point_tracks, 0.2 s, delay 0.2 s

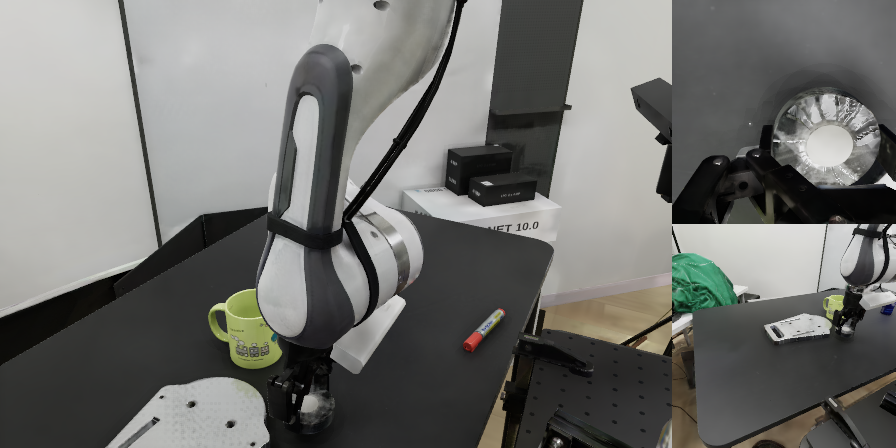R -39 249 693, -1 91 43, -46 37 -81, 72. Camera 540, 0 -91 -42
0: (306.4, 336.7, 0.642)
1: (323.5, 387.4, 0.730)
2: (289.3, 432.8, 0.656)

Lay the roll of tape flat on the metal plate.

0: (310.4, 332.0, 0.635)
1: (321.7, 393.6, 0.706)
2: (302.7, 419.0, 0.664)
